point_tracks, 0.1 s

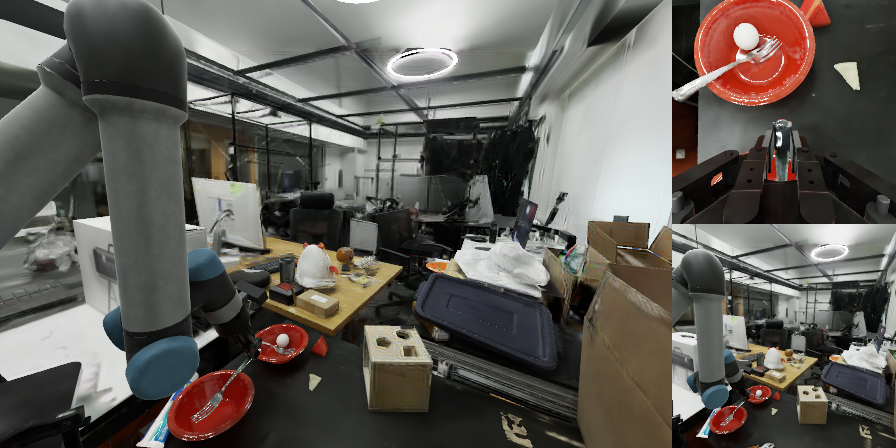R -212 315 620, 18 84 52, 83 15 -53, 15. Camera 556, 2 -98 -19
0: (232.1, 319.9, 0.558)
1: (246.5, 347.6, 0.629)
2: (255.7, 353.6, 0.611)

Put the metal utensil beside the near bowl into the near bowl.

0: (228.4, 321.9, 0.566)
1: (245.8, 347.8, 0.639)
2: (251.6, 350.2, 0.631)
